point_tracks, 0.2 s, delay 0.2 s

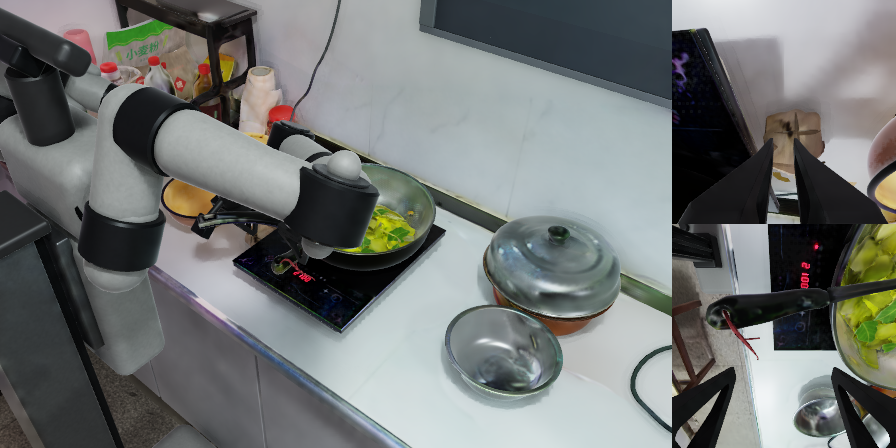R -29 37 1097, -1 77 64, 64 -49 60, 89. L -187 10 1354, 25 68 69, -71 -35 61, 19. Camera 949, 1 -77 -64
0: (318.6, 190.0, 1.021)
1: (298.6, 260.9, 1.065)
2: (338.9, 229.5, 1.130)
10: (229.9, 188.8, 1.271)
11: (244.5, 225.5, 1.366)
12: (255.6, 231.9, 1.342)

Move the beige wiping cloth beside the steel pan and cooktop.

0: (319.8, 189.6, 1.022)
1: (299.7, 260.5, 1.066)
2: (340.0, 229.1, 1.131)
10: (226.7, 208.3, 1.290)
11: (242.5, 243.3, 1.383)
12: (253.4, 249.6, 1.359)
